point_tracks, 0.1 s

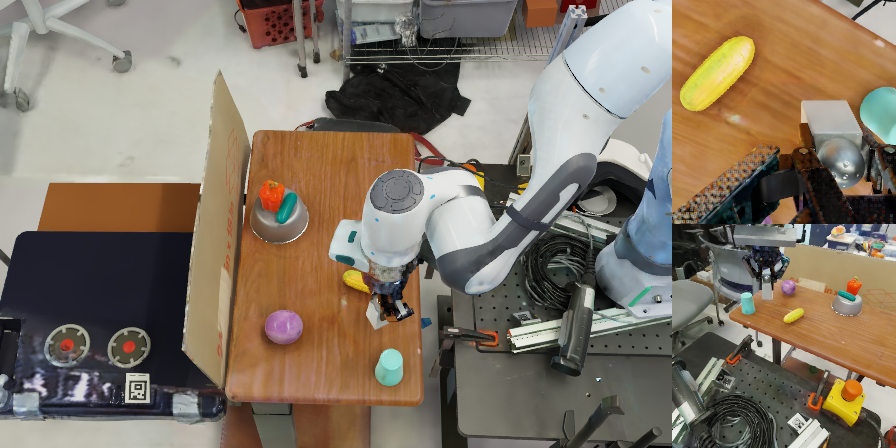R 78 141 1246, -1 54 84, 46 75 -47, 30. Camera 1250, 0 -52 -85
0: (386.1, 272.7, 1.145)
1: (374.6, 294.8, 1.258)
2: (388.8, 318.3, 1.235)

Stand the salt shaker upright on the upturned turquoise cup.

0: (393.9, 286.5, 1.113)
1: (387.0, 313.9, 1.220)
2: (392.7, 323.8, 1.210)
